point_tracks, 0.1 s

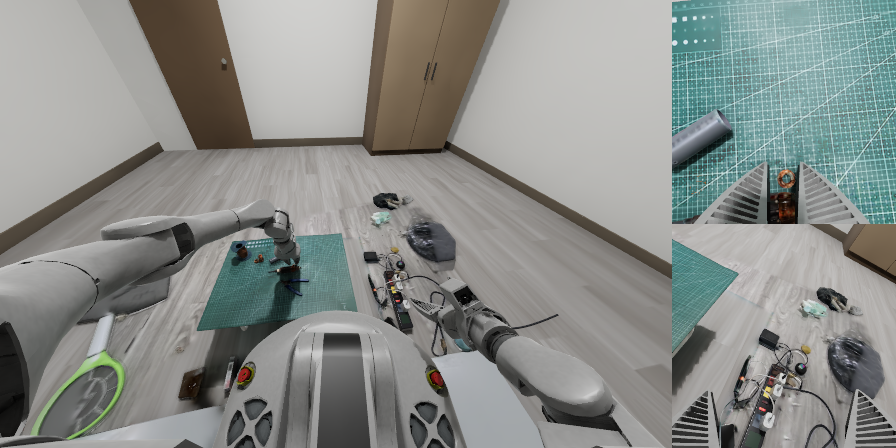R 285 200 561, 0 -3 100, 87 -49 -2, 119. L -204 181 888, -4 56 83, 100 0 5, 24. Base. Camera 756, 2 -75 -66
0: (457.3, 310.8, 0.441)
1: (411.0, 302.1, 0.562)
2: (452.0, 279.7, 0.560)
10: (288.6, 251.1, 0.789)
11: (297.6, 262.2, 0.889)
12: (288.2, 262.3, 0.887)
base: (0.000, 0.000, 0.000)

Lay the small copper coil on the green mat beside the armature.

0: (457.3, 310.8, 0.441)
1: (410.9, 302.2, 0.562)
2: (452.1, 279.7, 0.560)
10: (288.3, 249.1, 0.783)
11: (297.6, 260.5, 0.883)
12: (287.7, 260.7, 0.881)
